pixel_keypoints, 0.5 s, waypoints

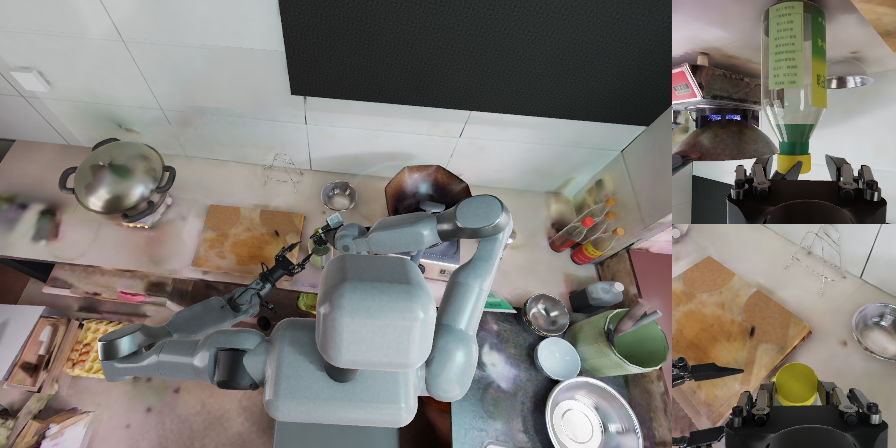R -56 37 1299, -35 -2 94, 80 -53 28, 47. L -107 85 1294, 66 -56 49, -74 -60 31, 61. Camera 1368, 0 -47 -88

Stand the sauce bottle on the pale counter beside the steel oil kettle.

R496516494482516499487511489 L440573492457529494475553491
